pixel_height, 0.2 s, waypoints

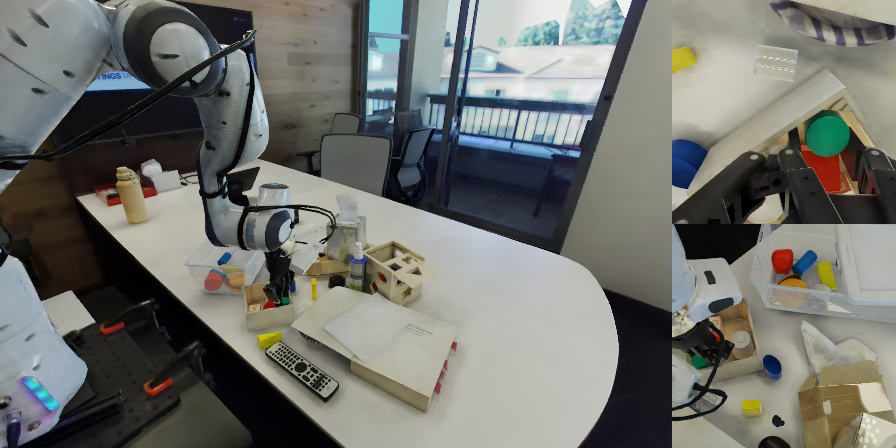R -156 593 742, -1 100 0, -36 -1 -93, 34. Camera 647, 0 43 90, 100 1 0

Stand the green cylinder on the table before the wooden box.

R282301054500500500466
